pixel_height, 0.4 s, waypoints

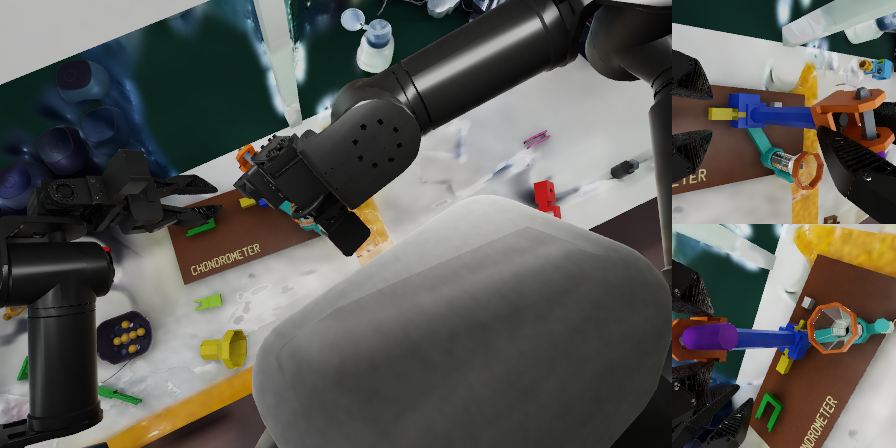R -126 674 229, -37 86 34, -67 0 -74, 40. L -216 759 200, 66 71 24, 35 -1 -94, 27. Camera 873, 0 98 20, 100 0 0

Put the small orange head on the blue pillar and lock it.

R257168198500500500511 L214199114500500500501
